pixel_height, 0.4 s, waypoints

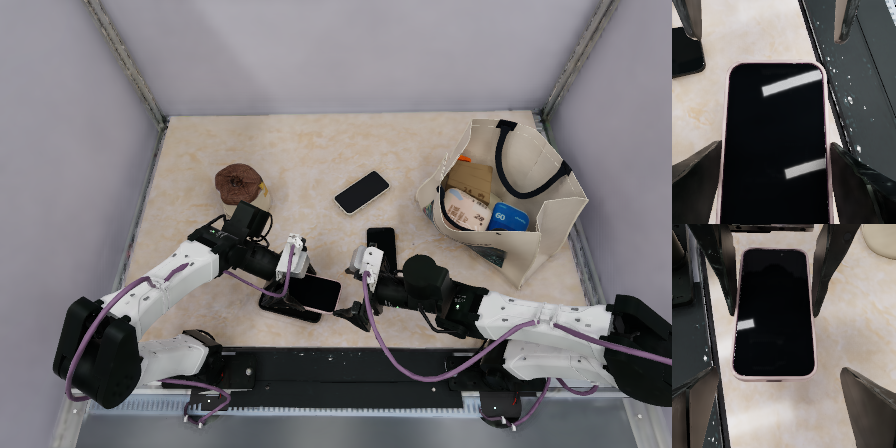R -13 794 294, -93 26 26, 27 1 96, 86. L -91 822 310, 85 47 -24, -26 -3 -97, 75. Camera 955, -3 87 49, 100 4 0

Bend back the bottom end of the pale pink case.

R335290162499499501500 L307289133500500500485
